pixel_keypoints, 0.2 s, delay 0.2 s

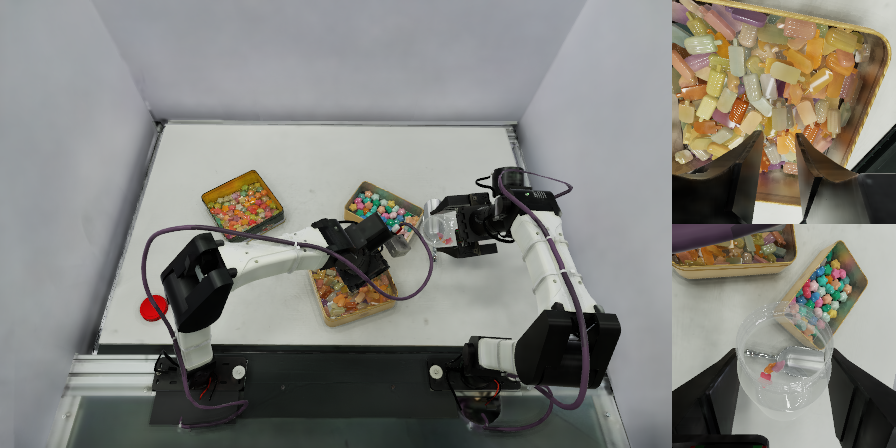R 236 15 893, -32 16 93, -14 -98 12, 73. L 47 130 932, 32 31 89, 48 76 -44, 26. Camera 943, 1 -52 -86

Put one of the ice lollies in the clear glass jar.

R639497500606526503603493497 L504566503525598500514570504
